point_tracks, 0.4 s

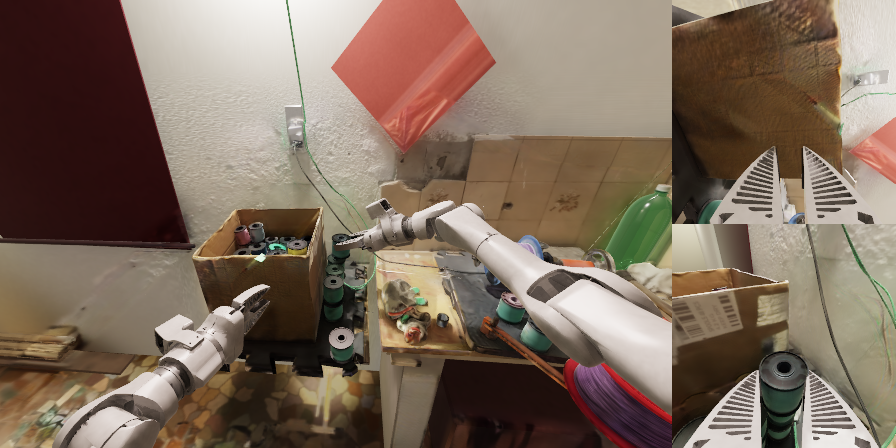R 26 60 877, -69 21 69, 60 -37 71, 58. L -168 168 627, 31 -26 91, 14 -94 -32, 31. Base. Camera 614, 0 -89 -45
0: (373.3, 236.1, 0.794)
1: (336.9, 247.8, 0.849)
2: (350.7, 237.9, 0.905)
10: (228.2, 328.5, 0.518)
11: (263.8, 287.0, 0.619)
12: (262.7, 305.9, 0.635)
base: (0.000, 0.000, 0.000)

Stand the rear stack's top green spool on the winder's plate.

0: (373.1, 235.5, 0.793)
1: (340.4, 244.3, 0.863)
2: (347.0, 239.7, 0.889)
10: (228.3, 328.5, 0.518)
11: (263.8, 286.9, 0.619)
12: (262.7, 306.0, 0.636)
